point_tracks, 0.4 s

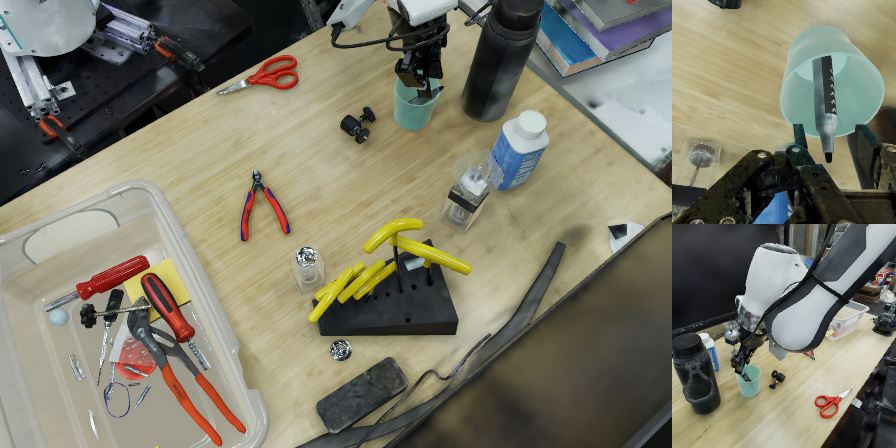R 150 -224 917, 27 56 78, 45 -79 41, 40. Camera 823, 1 -45 -89
0: (418.1, 19.0, 0.823)
1: (423.2, 95.7, 0.904)
2: (437.6, 69.6, 0.929)

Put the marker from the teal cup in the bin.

0: (419.8, 22.6, 0.825)
1: (431.7, 89.4, 0.914)
2: (436.4, 80.3, 0.922)
